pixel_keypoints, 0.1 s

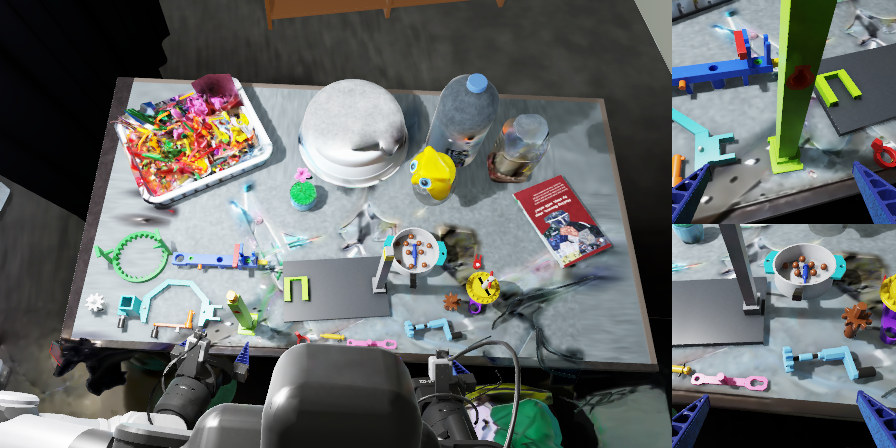R 193 294 1135, -9 -50 86, 100 -5 8, 103. L -250 258 1175, 25 -53 81, 96 23 -15, 103. Camera 1326, 2 -40 -91

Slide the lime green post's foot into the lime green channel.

L365732503411679503368661501
